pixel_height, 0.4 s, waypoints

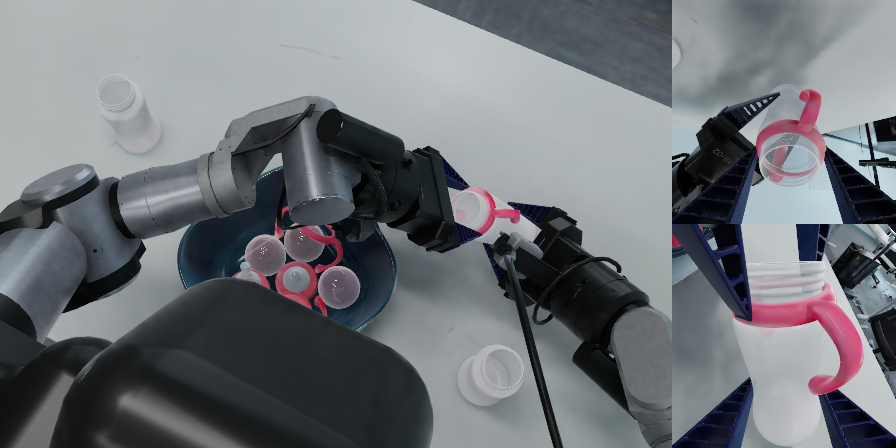R 225 955 311, -49 53 69, 53 -46 72, 60. L 170 891 309, 65 76 4, -14 7 99, 64. Camera 1037, 0 95 31, 100 0 0

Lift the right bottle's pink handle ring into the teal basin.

R500225082500500500460 L467212150500500500460
